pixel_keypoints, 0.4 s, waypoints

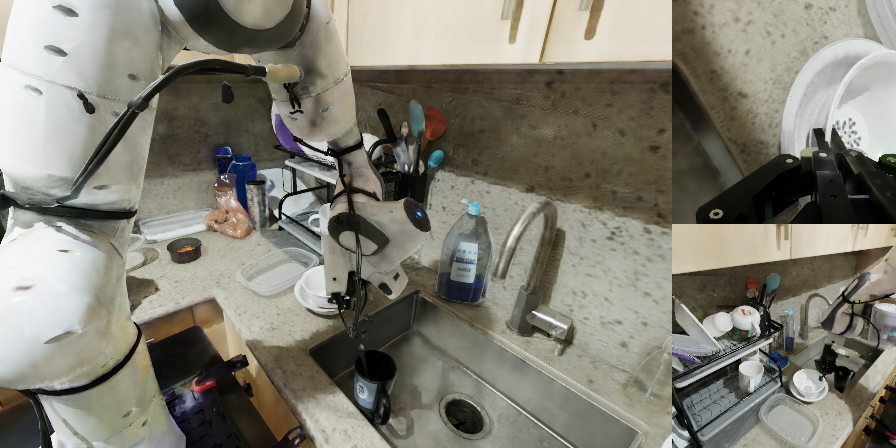R -8 184 800, -45 59 67, -10 -78 62, 5. Camera 562, 2 -91 -41

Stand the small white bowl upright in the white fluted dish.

R519577500496617503495607497
